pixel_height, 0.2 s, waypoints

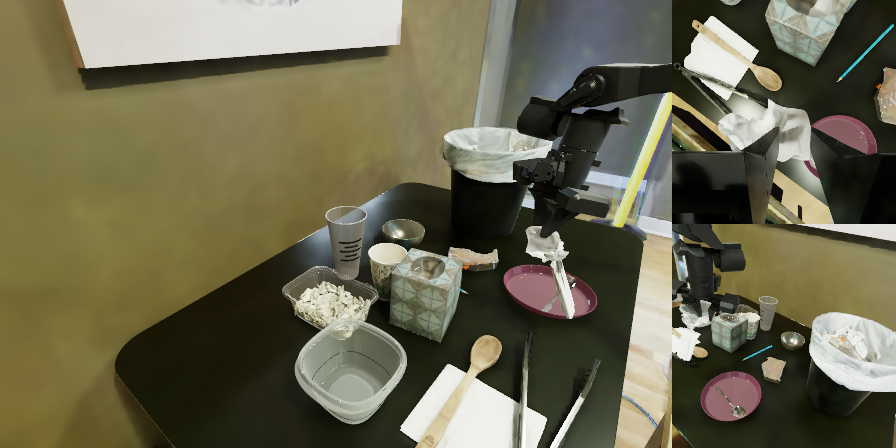R 357 312 558, -22 97 -9, 9 11 99, 22. Camera 545, -1 46 89, 100 3 0

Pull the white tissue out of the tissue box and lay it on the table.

R553252182494502489478
